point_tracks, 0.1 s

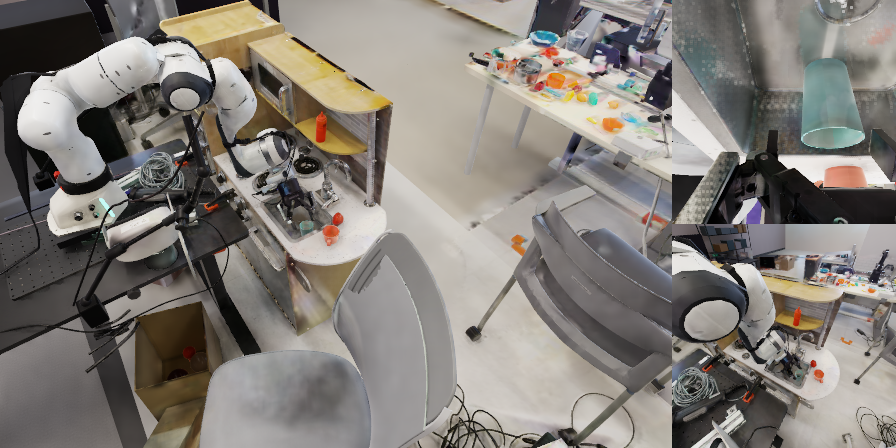R -113 0 1550, 37 92 14, 83 -39 40, 73. Camera 1118, 0 -69 -72
0: (290.9, 192.3, 1.533)
1: (292.4, 229.2, 1.531)
2: (315.1, 219.0, 1.568)

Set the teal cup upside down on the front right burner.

0: (294.9, 197.6, 1.548)
1: (297.4, 234.2, 1.547)
2: (319.4, 223.2, 1.584)
